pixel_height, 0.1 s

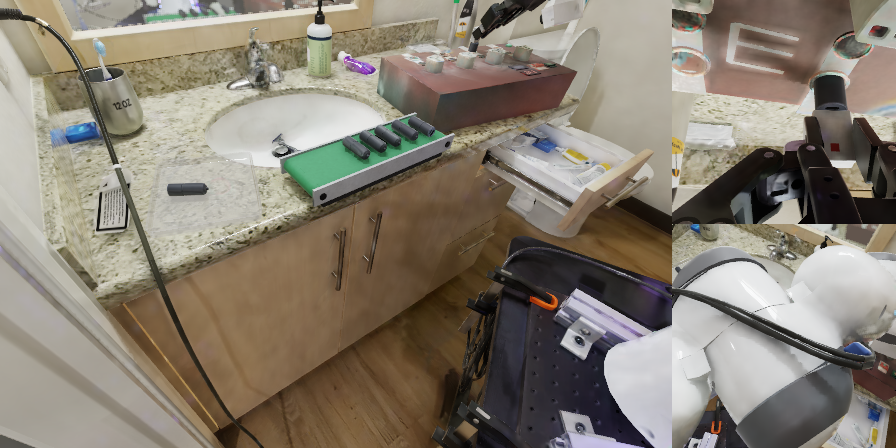R 376 216 921, -39 77 50, -79 0 -61, 24. Camera 354, 3 70 71, 100 -4 0

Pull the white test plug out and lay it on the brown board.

R484026152500500500476
